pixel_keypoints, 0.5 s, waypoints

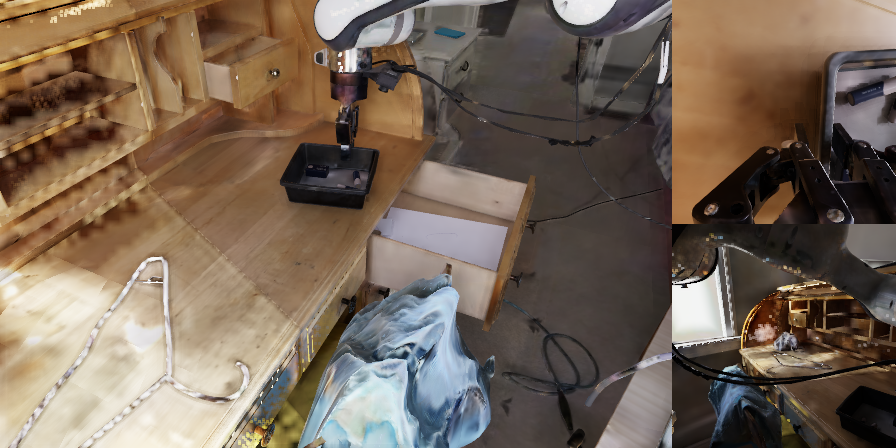R 24 -151 1012, -2 89 46, -20 45 -87, 28. Camera 525, 0 -80 -60

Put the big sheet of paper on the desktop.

R511305494511386497506397491
